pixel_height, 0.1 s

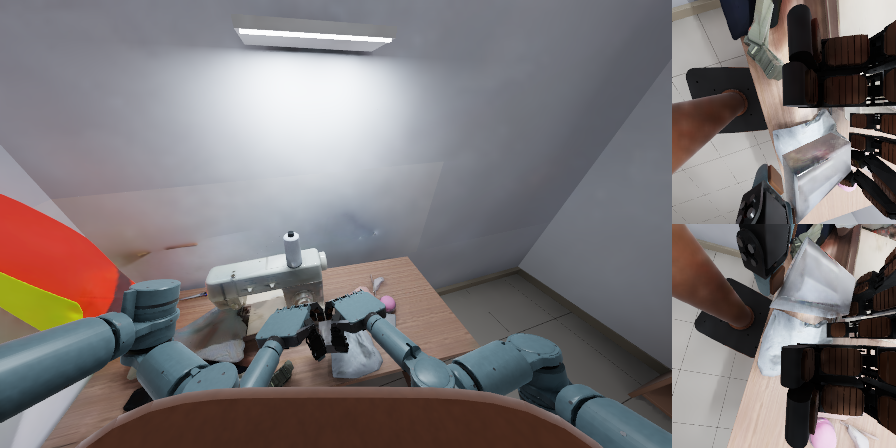R 10 551 269, -5 92 -38, 4 -38 -92, 77, tips -68 -62 115, -101 -165 116, -65 -153 116, -14 -82 61, 5 -92 52. L -60 553 256, 35 88 -31, -22 40 89, 103, tips -76 60 116, -100 176 110, -75 188 107, -12 82 59, 8 92 53. Base. Camera 711, 0 55 84, 100 1 0

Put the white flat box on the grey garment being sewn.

R341336159500500500495t500500500i500500500m500500500r500500500l500500501 L316341156500500500504t500501500i500500500m500500500r500500500l500500500 B500500500
